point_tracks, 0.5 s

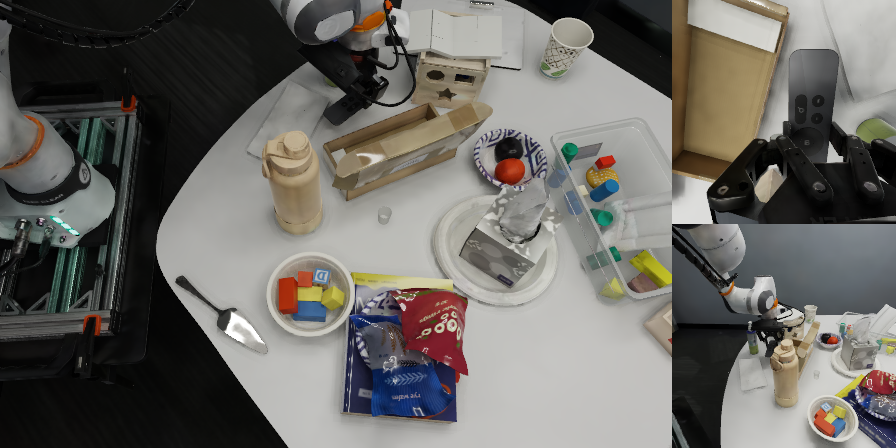R 48 -268 1050, 3 43 90, -66 -66 34, 48. Camera 909, 0 -43 -90
0: (359.5, 54.1, 0.942)
1: (370.0, 105.9, 1.039)
2: (348.0, 87.1, 1.062)

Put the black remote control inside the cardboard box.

0: (391.4, 57.4, 0.903)
1: (394.0, 112.2, 0.996)
2: (383.4, 96.9, 1.018)
